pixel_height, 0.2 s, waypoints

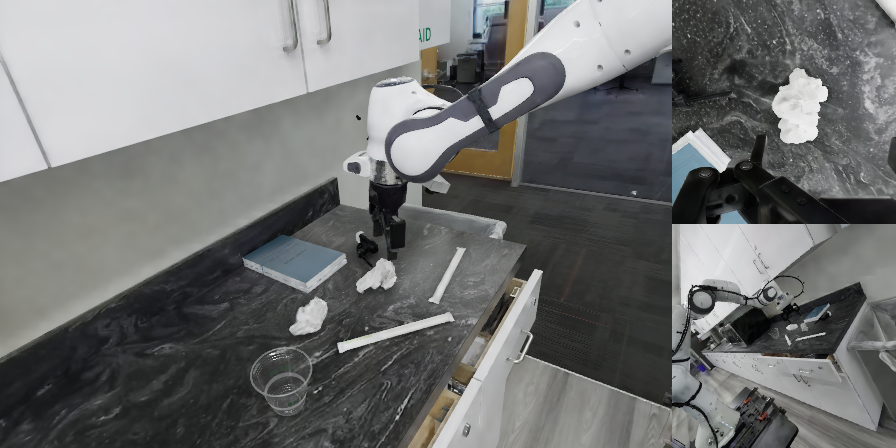R 57 446 747, -9 99 8, 22 10 -97, 87. Camera 562, -5 45 89, 99 11 0

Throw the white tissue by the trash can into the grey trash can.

R381246120500499503501
